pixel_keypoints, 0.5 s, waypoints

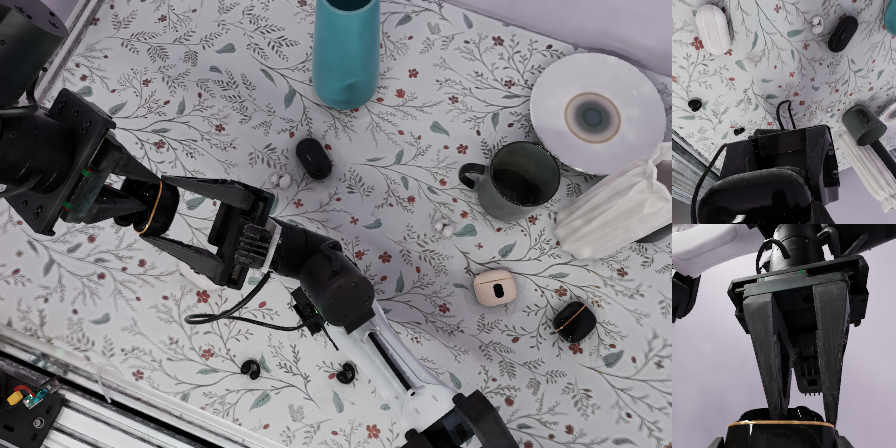R -162 -13 526, -80 -30 -53, 34 -94 1, 54. L -179 -33 503, 45 20 87, 53 -85 -8, 24. Camera 757, 0 -27 -96

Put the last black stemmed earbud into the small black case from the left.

R435532497315529496340428497 L128360440279402445254467446
